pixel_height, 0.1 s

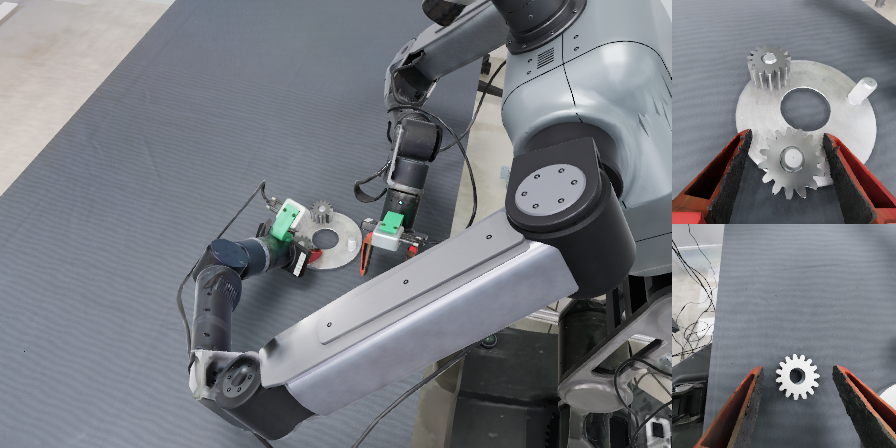R 82 775 547, -24 73 -63, -93 1 36, 57. L -60 811 630, 50 60 63, 79 -1 -61, 57. Camera 829, 0 77 64, 100 0 0

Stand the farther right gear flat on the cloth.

R383264076500499502501 L301249013499500503501
